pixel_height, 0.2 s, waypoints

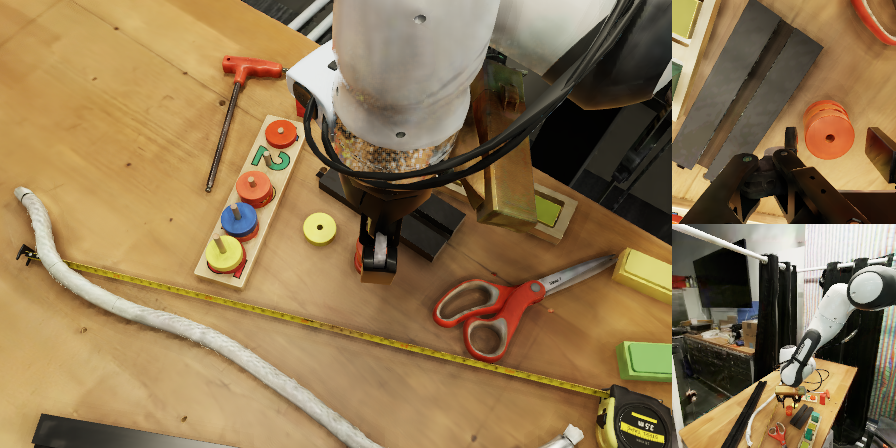R 39 503 242, 0 100 0, -8 0 -100, 49. Camera 555, 0 89 46, 100 0 0

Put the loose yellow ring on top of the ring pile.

R385227063503500498499
